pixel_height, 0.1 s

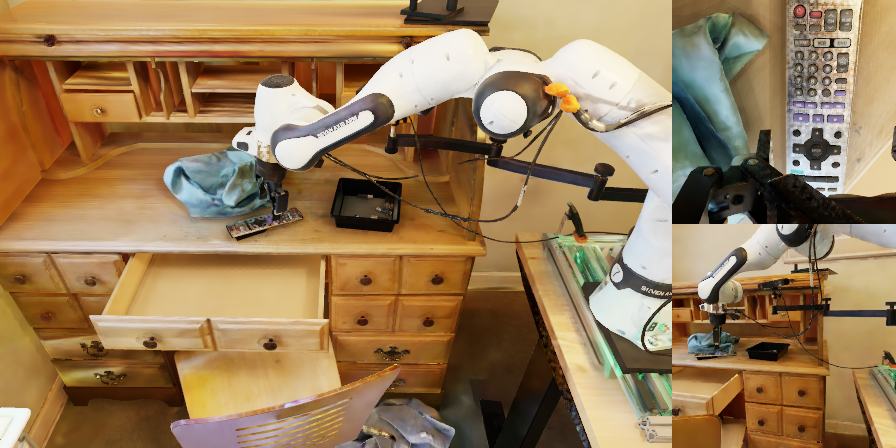R -167 725 946, -16 99 7, 47 13 -87, 78. Camera 788, 0 63 77, 100 0 0

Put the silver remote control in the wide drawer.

R267214041501500500499
